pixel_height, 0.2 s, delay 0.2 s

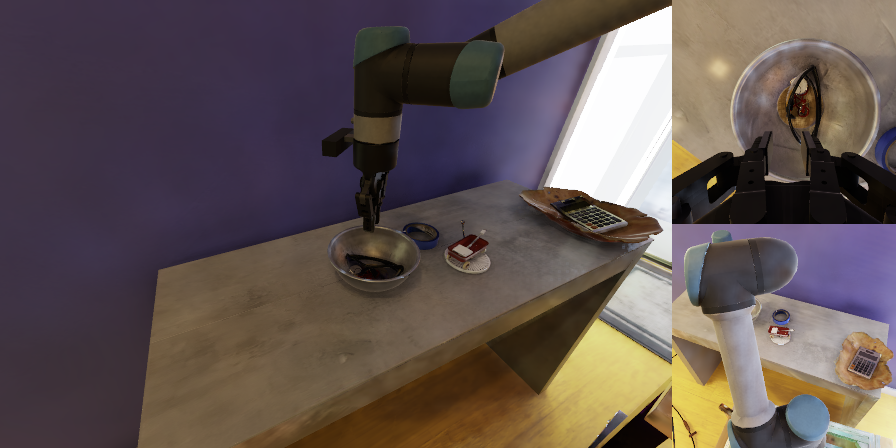R 64 285 467, 0 100 -1, 39 0 92, 26. Camera 452, -1 54 84, 100 2 0

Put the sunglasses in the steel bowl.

done
